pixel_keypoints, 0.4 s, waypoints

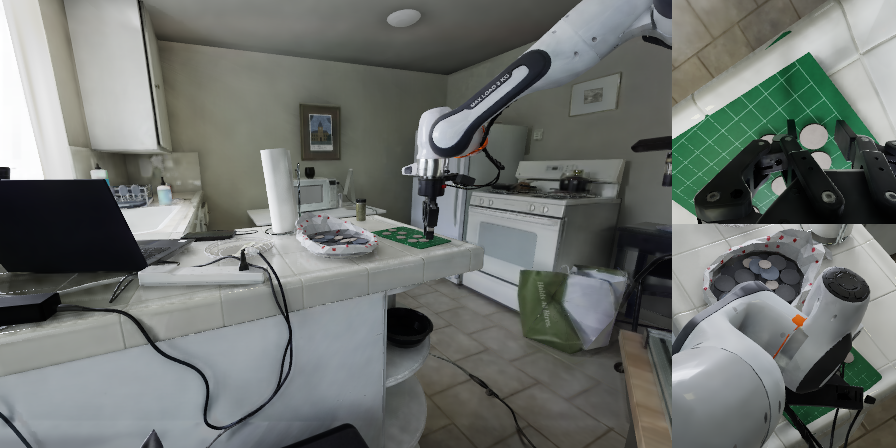R 275 29 839, 2 98 21, -17 21 -96, 42. Camera 237, -2 -98 -21

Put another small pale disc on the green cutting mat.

R591445493588503489590509499
